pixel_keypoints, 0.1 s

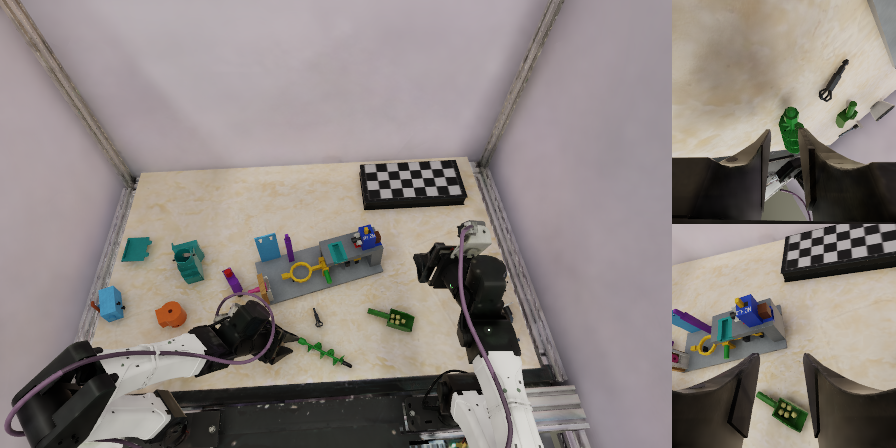R 204 72 863, -26 -59 76, 94 3 34, 46. L -113 286 944, 41 14 90, 43 -90 -6, 31. Camera 983, 0 -56 -83

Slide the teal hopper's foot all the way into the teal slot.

R618608500578549499605549501 L426684495462656492452687495
